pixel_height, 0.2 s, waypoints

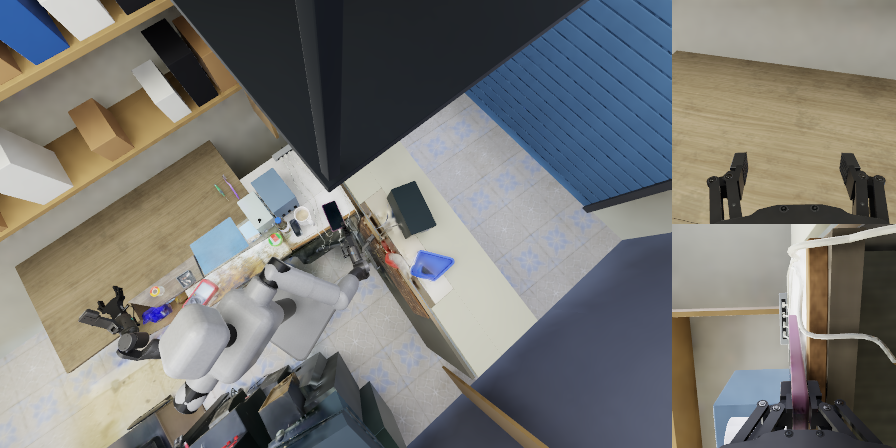R 27 1354 315, -37 3 93, 1 100 -3, 11. L -962 1097 -51, -73 25 63, 65 -2 76, 72. Camera 1353, -1 97 23, 100 1 0

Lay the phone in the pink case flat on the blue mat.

R342222055501500500489
